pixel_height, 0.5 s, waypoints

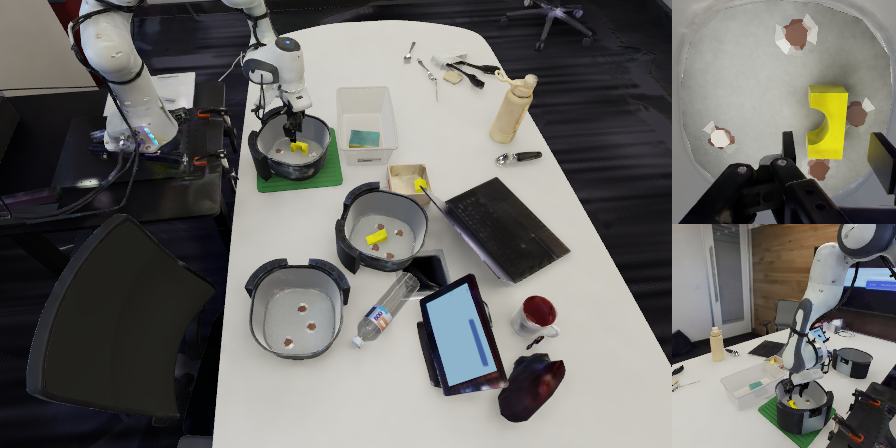R -142 1022 1050, -2 100 -2, 32 2 95, 52. Camera 1120, 0 83 55, 100 0 0

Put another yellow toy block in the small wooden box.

R300147038502499498501
